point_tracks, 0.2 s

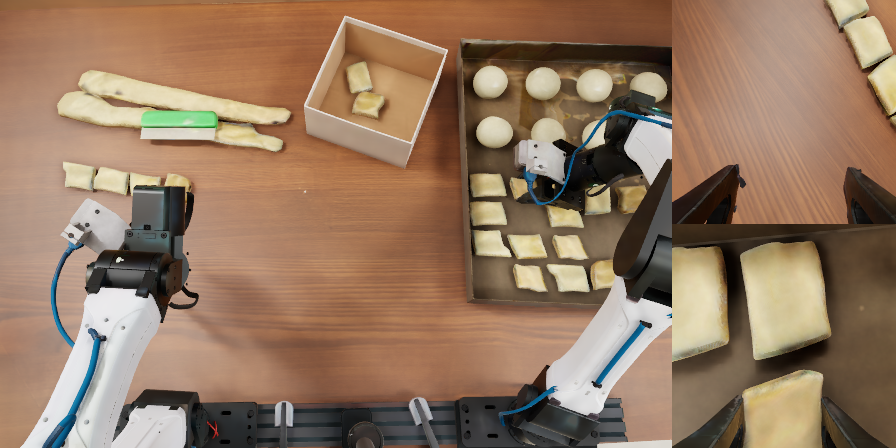R 319 -61 957, -54 19 82, 12 -95 30, 36. L -302 41 819, -55 -7 83, 51 -82 27, 52. Camera 919, -1 -29 -96
0: (590.2, 168.3, 0.859)
1: (525.0, 203.2, 0.948)
2: (525.8, 172.2, 0.965)
10: (149.5, 263.1, 0.719)
11: (141.6, 231.7, 0.828)
12: (111.1, 273.3, 0.809)

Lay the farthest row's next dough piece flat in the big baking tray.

0: (590.7, 165.9, 0.862)
1: (524.8, 200.0, 0.951)
2: (525.6, 169.9, 0.967)
10: (149.5, 263.1, 0.719)
11: (141.8, 231.6, 0.829)
12: (111.0, 273.4, 0.809)
